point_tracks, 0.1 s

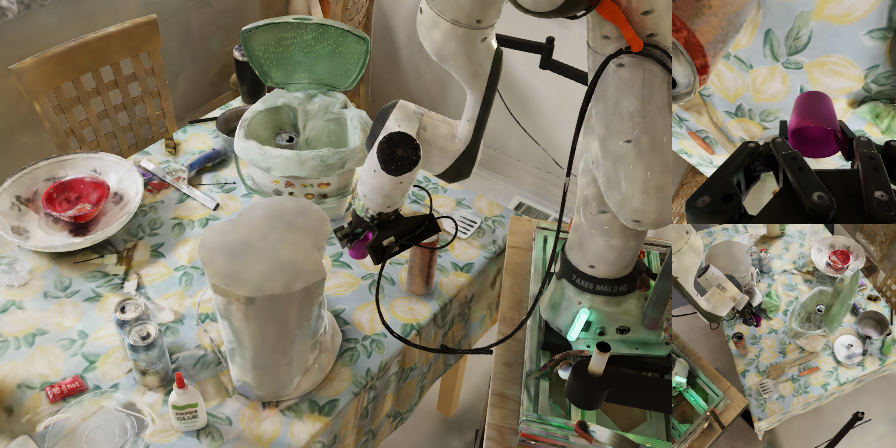R 46 28 1375, -14 40 91, -84 44 -32, 49. Camera 1058, 0 -75 -66
0: (371.3, 213.2, 1.266)
1: (374.0, 230.5, 1.386)
2: (345.0, 246.0, 1.363)

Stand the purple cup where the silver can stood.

0: (365.8, 232.5, 1.296)
1: (361.0, 251.5, 1.410)
2: (349.2, 257.9, 1.401)
